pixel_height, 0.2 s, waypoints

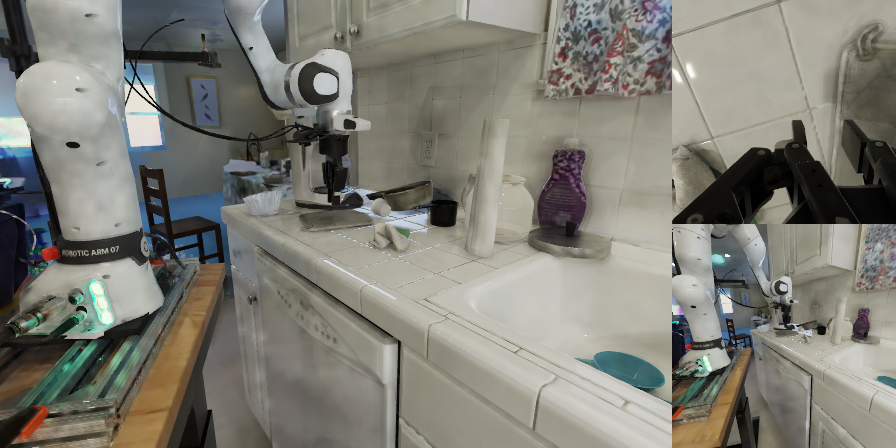R -11 193 917, -3 100 -1, -30 0 95, 33. Camera 284, -1 27 96, 100 3 0

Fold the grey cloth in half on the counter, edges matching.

R336208063500502498501
